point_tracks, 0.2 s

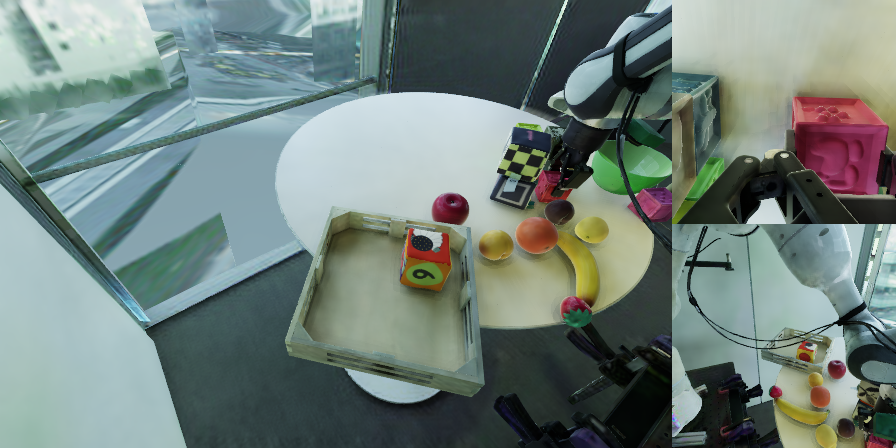R 512 -91 763, 0 69 72, -13 71 -69, 50. Camera 518, 0 -69 -72
0: (581.7, 140.4, 0.677)
1: (548.9, 176.2, 0.788)
2: (558.8, 195.0, 0.739)

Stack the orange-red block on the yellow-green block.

0: (587.4, 132.6, 0.663)
1: (556.3, 175.6, 0.759)
2: (560.7, 183.5, 0.738)
